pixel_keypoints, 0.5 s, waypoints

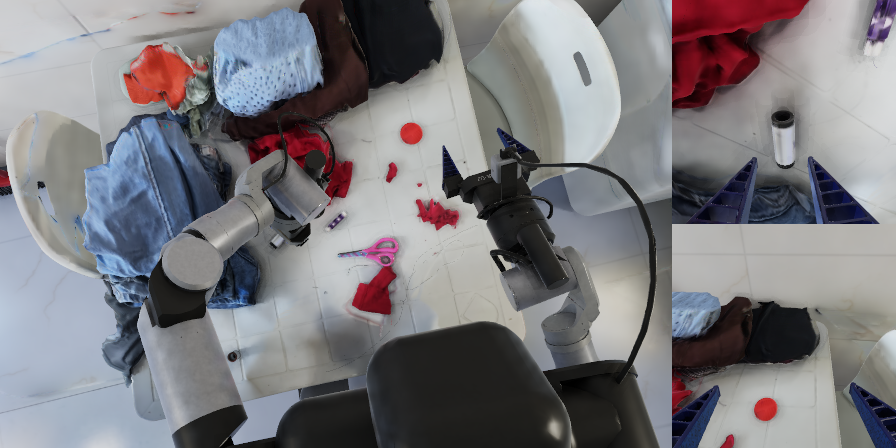R 246 -148 1029, -30 -85 44, 95 -31 5, 103. L -116 18 1214, -12 26 96, 72 68 -10, 43. Camera 1248, 0 -15 -99

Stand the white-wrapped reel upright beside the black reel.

L449493528459531525436500525
